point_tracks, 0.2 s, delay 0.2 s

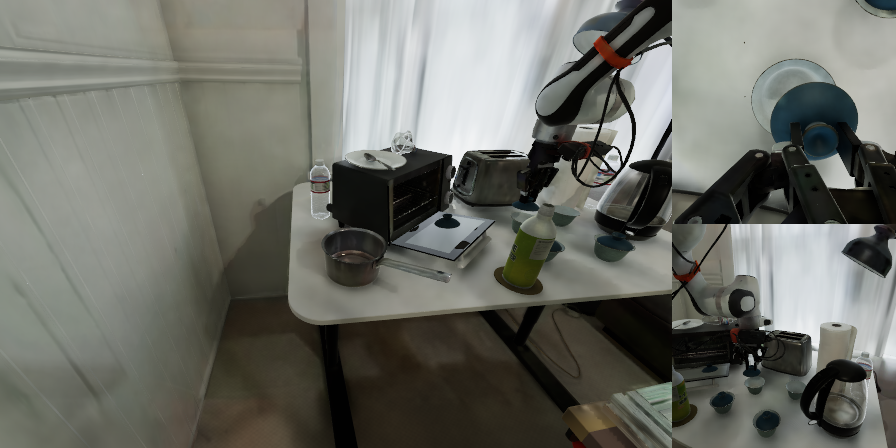R 566 -76 806, -1 88 48, -93 17 -32, 27. Camera 433, 1 -88 -48
0: (543.4, 157.6, 0.749)
1: (534.0, 197.0, 0.814)
2: (522.5, 199.3, 0.799)

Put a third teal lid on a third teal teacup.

0: (549.9, 167.1, 0.750)
1: (535.2, 205.6, 0.815)
2: (529.8, 206.3, 0.811)
